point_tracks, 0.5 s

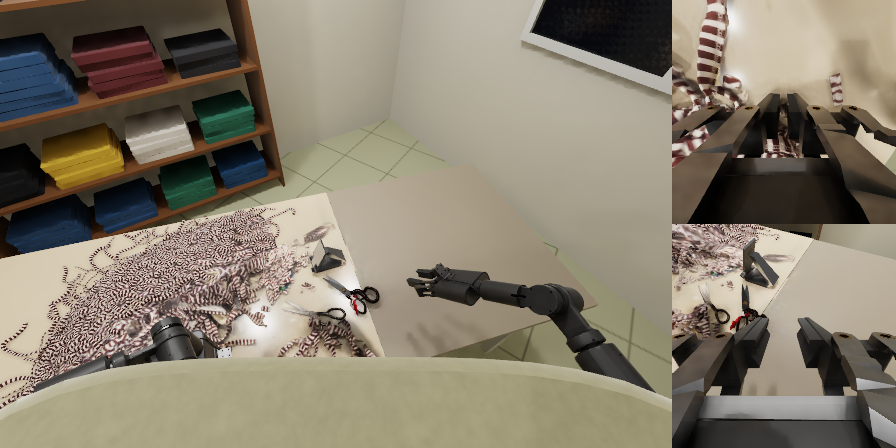R 239 159 858, -47 4 88, 74 -52 42, 31. L -330 429 856, 4 63 77, 36 71 -60, 8. Base. Camera 943, -2 -64 -77
0: (450.2, 283.7, 0.753)
1: (411.4, 283.2, 0.847)
2: (422.3, 272.7, 0.869)
10: (208.2, 358.8, 0.763)
11: (224.4, 374.8, 0.848)
12: (223.2, 365.1, 0.865)
base: (0.000, 0.000, 0.000)

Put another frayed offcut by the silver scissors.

0: (450.2, 283.8, 0.753)
1: (411.3, 283.2, 0.847)
2: (422.3, 272.7, 0.869)
10: (208.3, 358.6, 0.763)
11: (224.4, 373.8, 0.849)
12: (223.4, 365.8, 0.863)
